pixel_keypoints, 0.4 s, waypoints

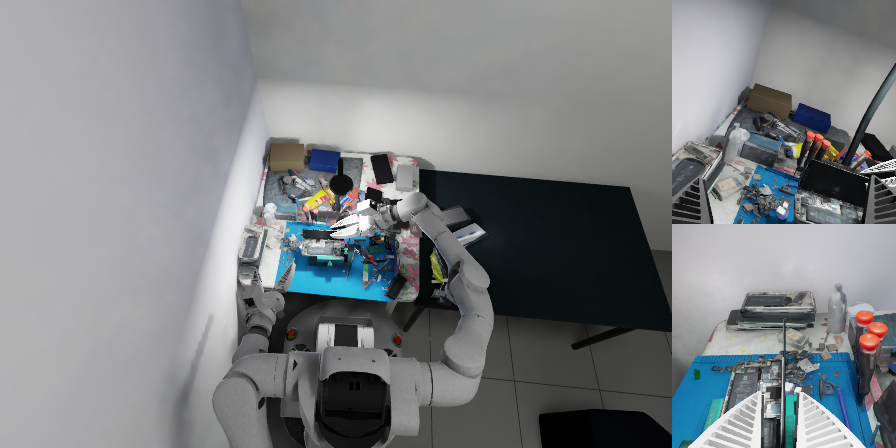R -5 29 1424, -85 27 45, 5 -81 58, 25. L -199 144 1232, 7 -65 76, 95 -19 -25, 119. Camera 1399, 1 -48 -87

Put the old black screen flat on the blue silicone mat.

R525499502496517505497506500 L432609500458561501421571499
